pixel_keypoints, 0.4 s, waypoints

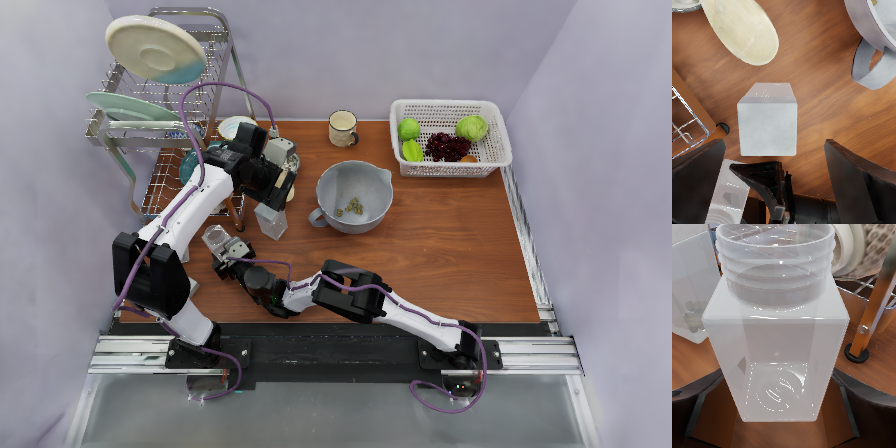R -308 69 1015, -68 -67 30, 73 -59 34, 57. L -169 -69 939, 25 6 97, 85 46 -25, 80. Camera 965, 1 -48 -88

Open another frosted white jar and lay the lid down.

R415584501372555496404521505 L411448506451473505417445506
